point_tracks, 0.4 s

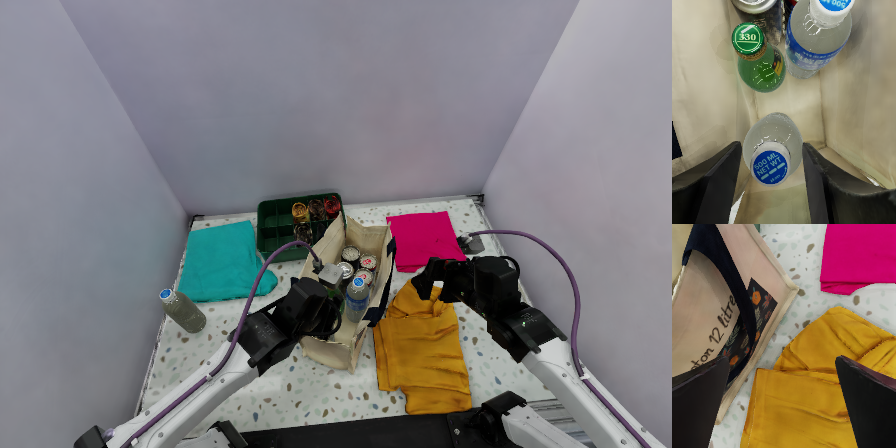R 231 132 745, -35 -33 88, 93 2 37, 85. L -35 213 725, 34 -6 94, 89 34 -30, 49. Camera 901, -2 -62 -78
0: (465.8, 305.3, 0.640)
1: (412.5, 278.8, 0.726)
2: (447.5, 276.9, 0.765)
10: (298.4, 333.5, 0.612)
11: (334.1, 319.8, 0.715)
12: (308.8, 307.3, 0.735)

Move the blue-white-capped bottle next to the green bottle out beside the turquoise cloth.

0: (465.8, 305.3, 0.639)
1: (412.6, 278.8, 0.726)
2: (447.5, 276.8, 0.765)
10: (297.9, 334.6, 0.612)
11: (325.1, 315.9, 0.722)
12: (317.0, 311.9, 0.728)
